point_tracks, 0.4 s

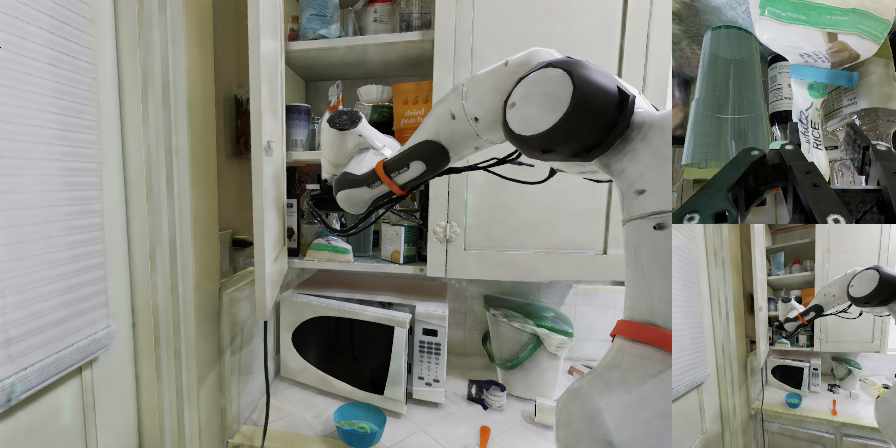R -4 -30 1008, -6 52 85, -100 -4 -5, 38. Camera 568, 1 -99 -11
0: (337.2, 186.9, 0.905)
1: (345.1, 213.5, 1.009)
2: (324.1, 212.7, 1.006)

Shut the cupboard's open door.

0: (336.8, 185.7, 0.824)
1: (346.7, 215.9, 0.925)
2: (325.0, 215.9, 0.923)
